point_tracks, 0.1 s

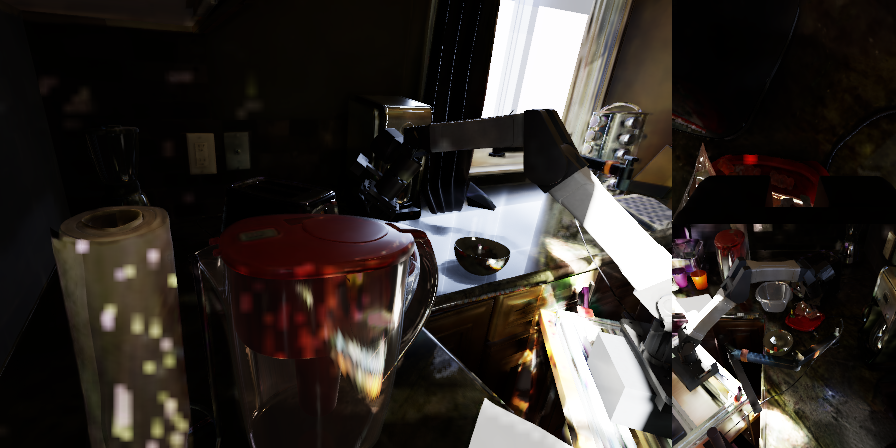R 94 18 879, -58 72 37, 16 -35 92, 5. Camera 398, 4 -93 -36
0: (406.6, 194.3, 0.835)
1: (374.2, 233.0, 0.868)
2: (374.8, 229.3, 0.891)

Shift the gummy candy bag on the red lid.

0: (407.2, 193.9, 0.835)
1: (374.7, 232.2, 0.871)
2: (375.3, 229.0, 0.890)
